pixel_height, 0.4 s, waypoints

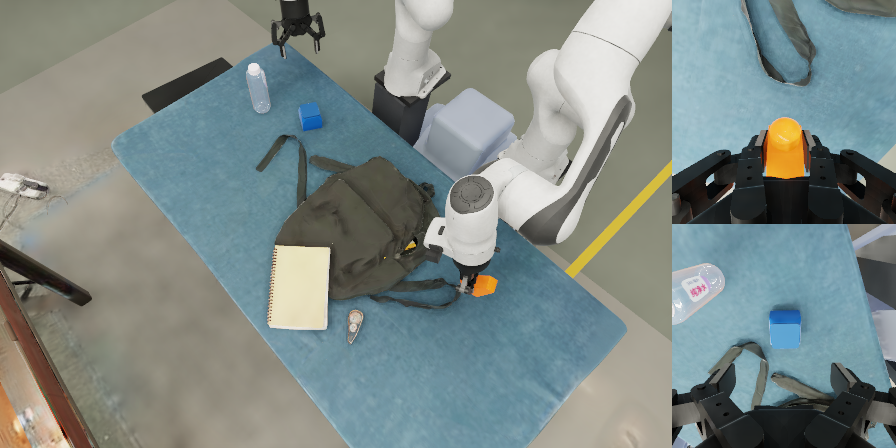R -101 865 997, 6 96 -27, 97 0 24, 85. L 303 914 332, 25 96 -10, 43 -2 90, 29. Camera 1093, 0 89 46, 100 0 0

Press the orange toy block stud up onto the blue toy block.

R301053228500500500501 L423227182519525533471
